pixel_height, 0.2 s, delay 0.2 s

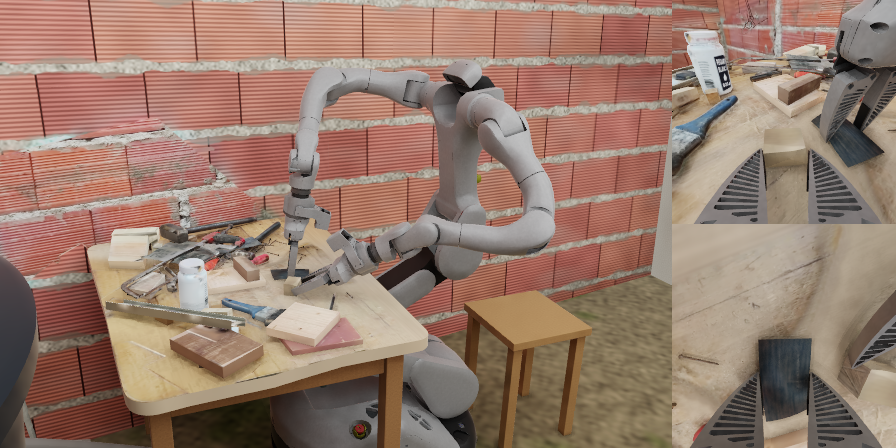R -135 799 1781, -14 99 -1, 5 0 -100, 60. L -99 794 1668, -82 51 24, 28 -1 96, 56. Camera 816, 0 34 94, 100 0 0

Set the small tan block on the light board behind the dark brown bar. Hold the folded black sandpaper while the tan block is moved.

R290266034500499500494 L301286023500512500488
